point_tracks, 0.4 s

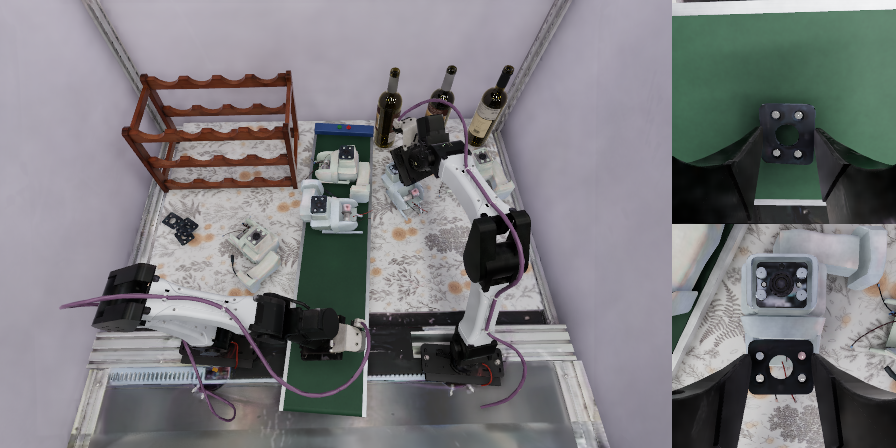R 207 -141 1036, -21 -10 97, 89 -42 15, 51. L -22 290 887, 55 43 71, -8 88 -47, 43. Camera 987, 0 -48 -88
0: (429.0, 172.5, 0.919)
1: (398.4, 179.3, 1.030)
2: (420.3, 169.1, 1.041)
10: (295.6, 333.2, 0.801)
11: (325.7, 358.0, 0.872)
12: (328.1, 331.1, 0.902)

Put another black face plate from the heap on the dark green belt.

0: (429.4, 170.9, 0.914)
1: (399.6, 176.3, 1.025)
2: (419.2, 167.0, 1.035)
10: (297.8, 335.0, 0.810)
11: (328.1, 357.5, 0.882)
12: (329.7, 334.0, 0.908)
